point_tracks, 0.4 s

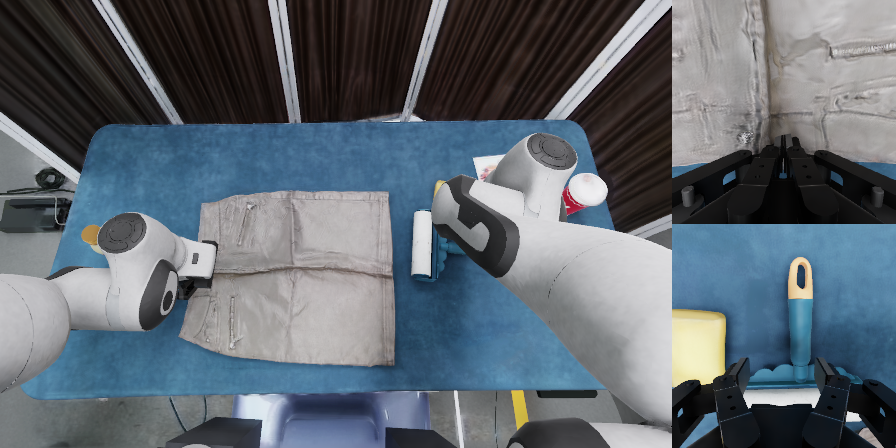R 297 10 813, -1 35 94, -14 93 -34, 58. L -319 124 842, -1 34 94, -5 94 -34, 1. Camera 861, 1 -34 -94
0: (490.5, 207.8, 0.700)
1: (468.6, 212.6, 0.826)
2: (468.2, 245.0, 0.799)
10: (178.2, 265.2, 0.730)
11: (197.9, 281.9, 0.839)
12: (199.5, 272.8, 0.846)

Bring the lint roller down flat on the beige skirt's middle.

0: (491.3, 217.4, 0.687)
1: (468.8, 220.7, 0.813)
2: (468.9, 254.1, 0.786)
10: (179.4, 266.8, 0.736)
11: (199.0, 283.0, 0.845)
12: (200.3, 274.5, 0.852)
